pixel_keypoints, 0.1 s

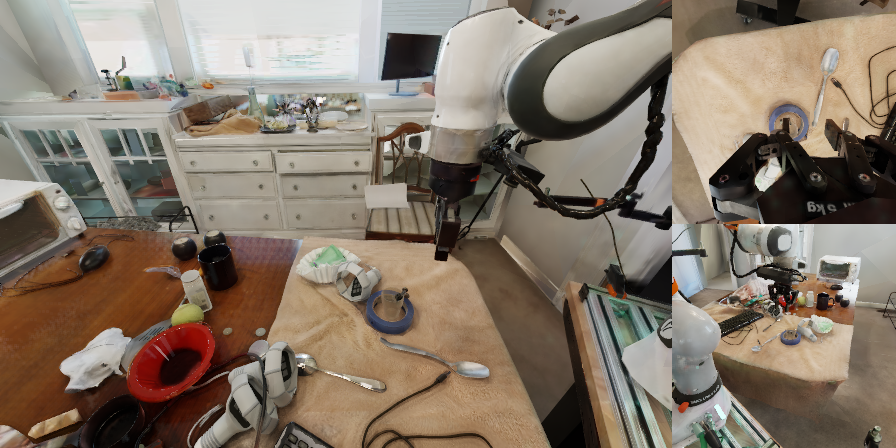R 193 44 500, 4 88 48, -28 47 -84, 49. Camera 525, -1 -85 -53

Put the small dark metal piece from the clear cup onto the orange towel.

R597468562586533564588567562
